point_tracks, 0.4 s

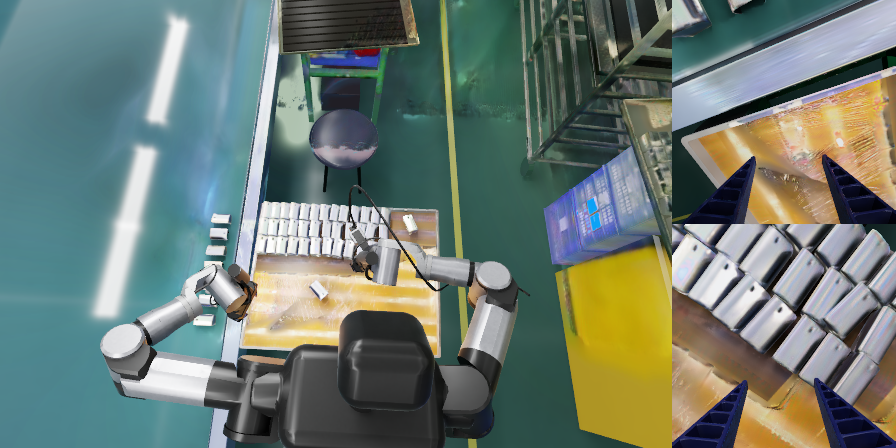R 93 112 1272, -21 -1 98, 84 -51 18, 62. L -283 265 1221, 0 34 94, 38 -87 32, 62. Camera 1319, -1 -34 -94
0: (373.7, 260.2, 1.155)
1: (353.0, 262.9, 1.265)
2: (372.8, 250.4, 1.279)
10: (241.3, 298.8, 1.108)
11: (255.8, 292.9, 1.234)
12: (244.5, 316.3, 1.208)

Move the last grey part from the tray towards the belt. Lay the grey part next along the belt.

0: (378.9, 256.8, 1.159)
1: (357.9, 259.5, 1.270)
2: (378.0, 247.4, 1.284)
10: (248.6, 296.7, 1.110)
11: (262.8, 291.2, 1.235)
12: (250.8, 314.1, 1.210)
